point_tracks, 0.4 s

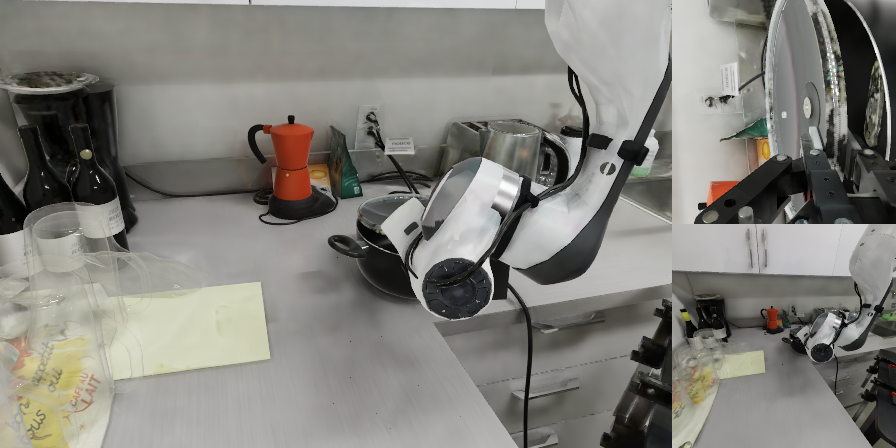R 158 23 784, 12 -13 98, -4 99 14, 17. Camera 515, 2 -89 -46
0: (432.8, 250.2, 0.666)
1: (427.0, 227.0, 0.782)
2: (425.4, 247.6, 0.787)

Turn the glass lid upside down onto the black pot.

0: (430.4, 251.1, 0.668)
1: (424.0, 232.3, 0.785)
2: (423.2, 243.5, 0.788)
